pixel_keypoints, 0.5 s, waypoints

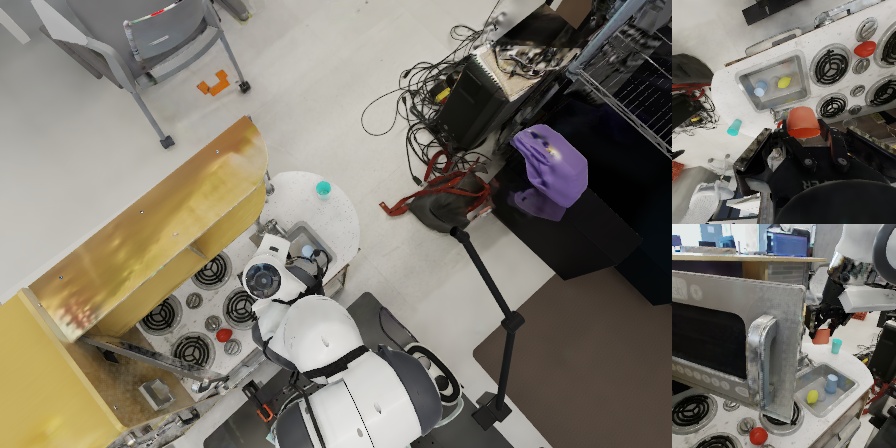R -187 112 1196, -14 2 99, -90 41 -13, 57. Camera 1478, 0 -27 -96

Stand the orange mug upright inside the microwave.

R378616427370595422362614422
